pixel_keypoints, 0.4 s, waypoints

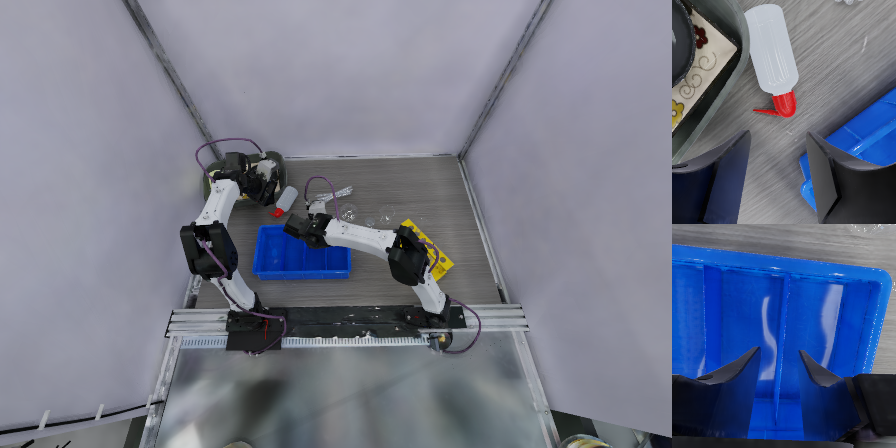R -49 56 954, 5 -12 99, 99 -14 -7, 33. L -260 -105 1000, 40 -4 92, 78 53 -32, 48. Camera 966, -3 -50 -87

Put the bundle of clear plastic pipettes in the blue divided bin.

R511511496500512492514507501 L441450566467461550458447550
